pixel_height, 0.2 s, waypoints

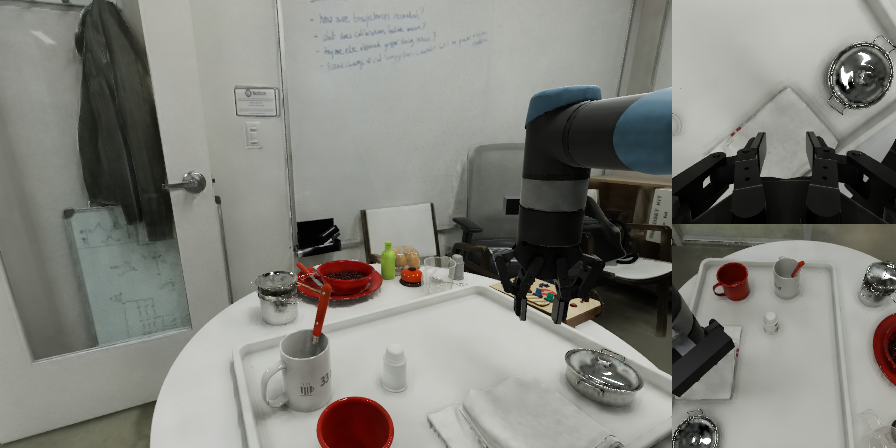R 293 251 432, 2 100 -1, 96 -2 -29, 37. Camera 414, -1 25 97, 100 3 0

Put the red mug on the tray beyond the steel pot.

R469322151498478494499
